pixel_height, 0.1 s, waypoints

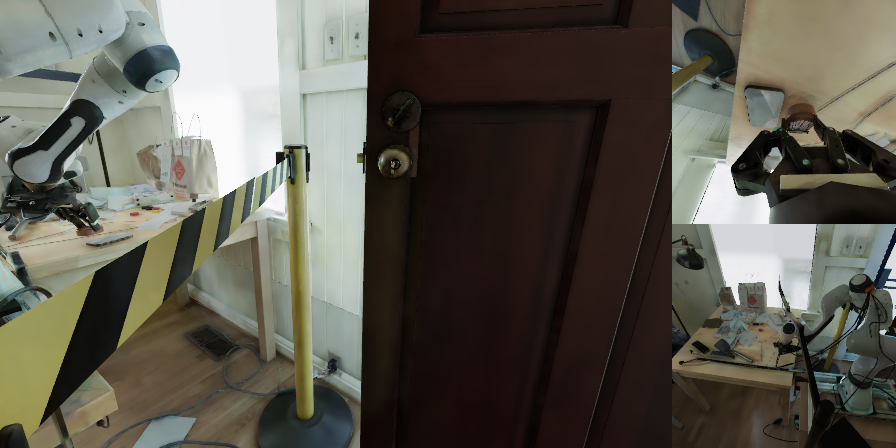R -752 284 951, 10 88 47, -98 0 21, 53. Camera 325, 0 28 96, 100 1 0

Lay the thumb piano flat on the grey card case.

R100226050503498499460
